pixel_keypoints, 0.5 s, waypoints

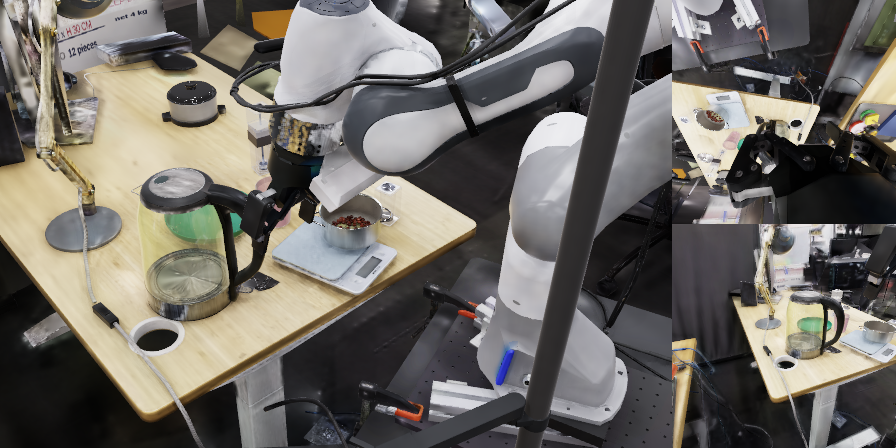R -71 14 1004, -20 71 67, -63 43 -64, 88. Camera 905, -1 -81 -59

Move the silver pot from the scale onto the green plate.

R485359691486429672472486670
